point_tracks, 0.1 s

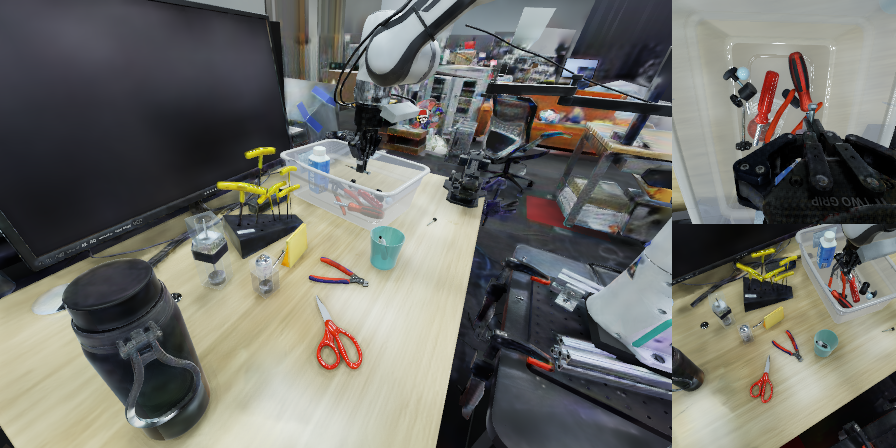R 72 -158 759, -8 84 54, -63 37 -68, 7. Camera 420, 6 -84 -54
0: (367.8, 123.4, 0.694)
1: (364.1, 166.7, 0.768)
2: (358.7, 168.9, 0.749)

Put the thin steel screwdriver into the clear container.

0: (354.1, 137.0, 0.752)
1: (352.2, 176.2, 0.823)
2: (348.4, 178.1, 0.810)
